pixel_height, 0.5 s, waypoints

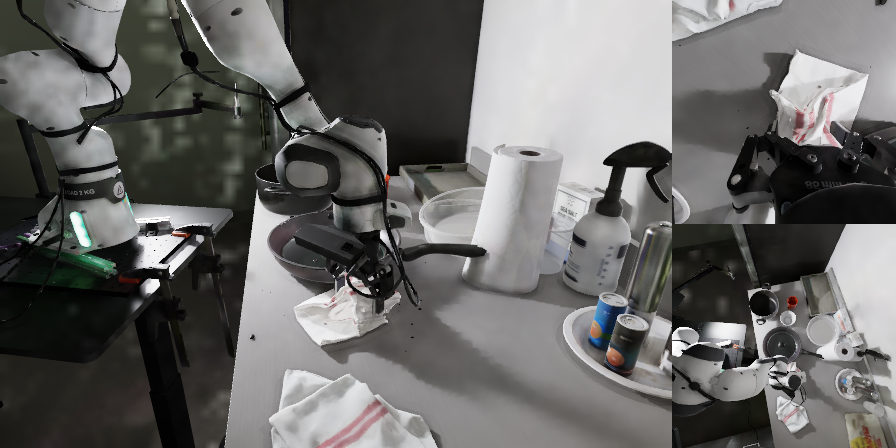R 35 474 686, 0 100 -1, -71 0 70, 88. Camera 503, -1 41 91, 100 1 0

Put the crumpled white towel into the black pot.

R358304032501500500501
